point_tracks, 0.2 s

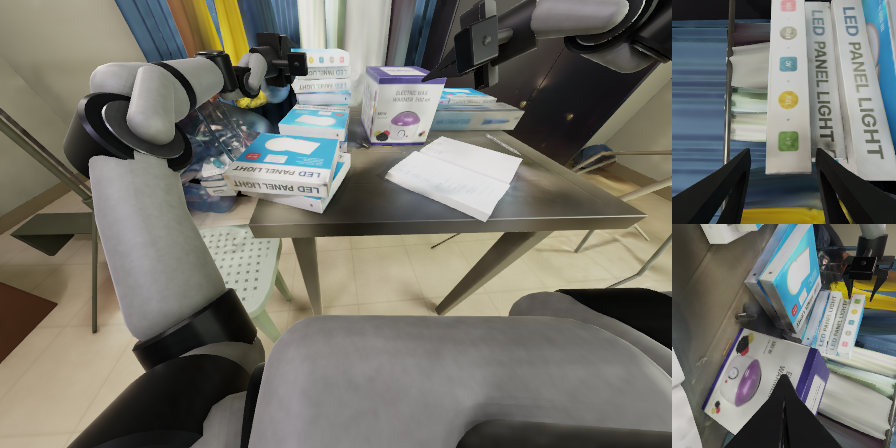R 169 -266 341, -65 -6 76, -37 -85 -38, 0. L -117 -463 526, 52 -62 59, 0 69 72, 48. Base. Camera 233, 0 -70 -72
0: (521.6, 29.7, 0.250)
1: (430.2, 83.7, 0.345)
2: (428.2, 71.1, 0.337)
10: (261.9, 63.1, 0.454)
11: (295.9, 73.9, 0.550)
12: (292.0, 41.6, 0.501)
base: (0.000, 0.000, 0.000)

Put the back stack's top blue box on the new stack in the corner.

0: (521.4, 30.0, 0.250)
1: (430.1, 83.9, 0.345)
2: (428.1, 71.2, 0.338)
10: (261.9, 63.3, 0.455)
11: (295.5, 71.9, 0.548)
12: (292.1, 44.1, 0.505)
base: (0.000, 0.000, 0.001)
